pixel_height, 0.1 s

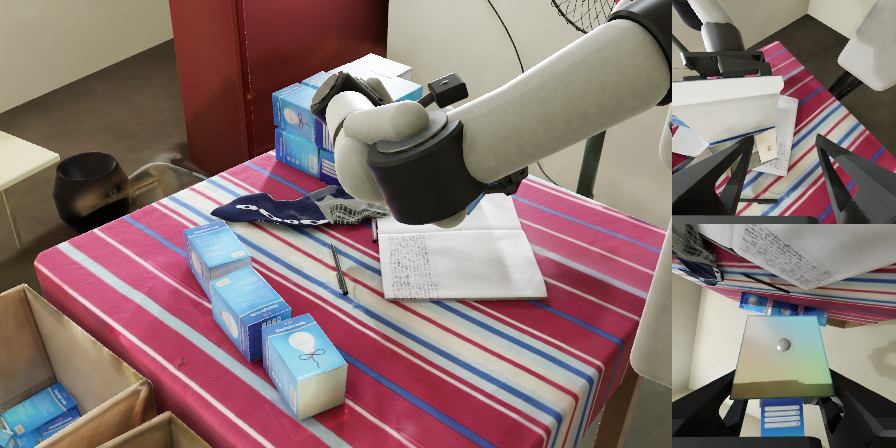R 187 598 1000, -82 37 -43, 53 22 -82, 66. L 153 548 925, 72 69 12, 20 -3 -98, 74. Camera 755, 0 56 83, 100 0 0

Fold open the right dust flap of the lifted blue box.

R459177156500500500496 L451179202499499500499
